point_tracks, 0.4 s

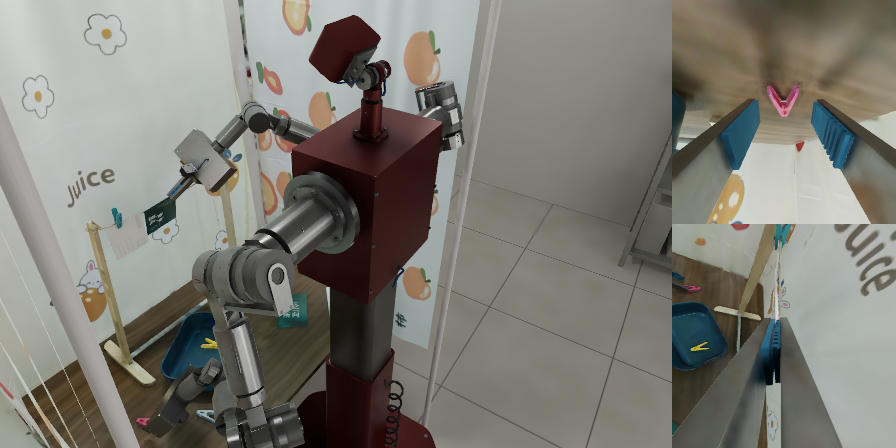R -422 -78 1320, -70 69 15, -68 -72 16, 1. L -443 475 1238, -60 56 58, -25 55 -80, 46. Camera 1142, 0 -82 -58
0: (204.9, 161.3, 1.302)
1: (176.9, 197.0, 1.318)
2: (171.7, 191.2, 1.322)
10: (175.1, 401.0, 1.169)
11: (147.4, 430.3, 1.212)
12: (162.0, 407.1, 1.264)

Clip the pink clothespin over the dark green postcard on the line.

0: (204.8, 161.3, 1.302)
1: (176.6, 196.8, 1.318)
2: (171.8, 191.3, 1.321)
10: (170.0, 402.5, 1.181)
11: (142.8, 431.6, 1.224)
12: (157.2, 408.4, 1.276)
